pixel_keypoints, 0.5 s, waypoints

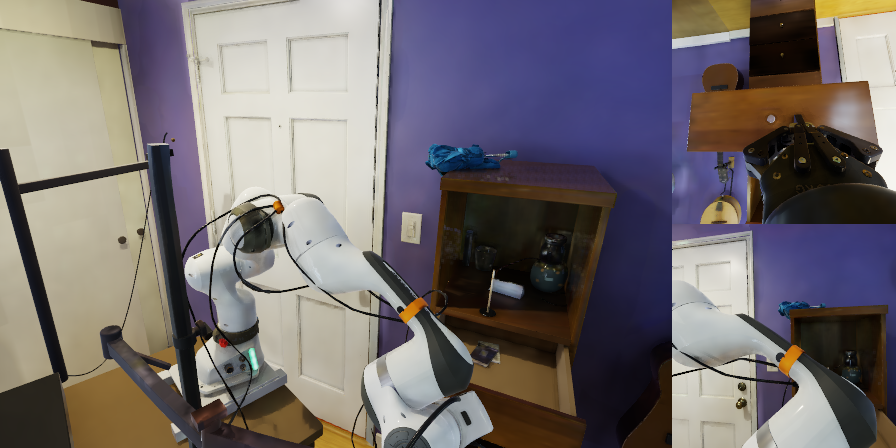R 264 397 791, 48 24 84, -83 -20 53, 0. Camera 184, 0 -95 -31

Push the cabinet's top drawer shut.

R616746594634741578623734582
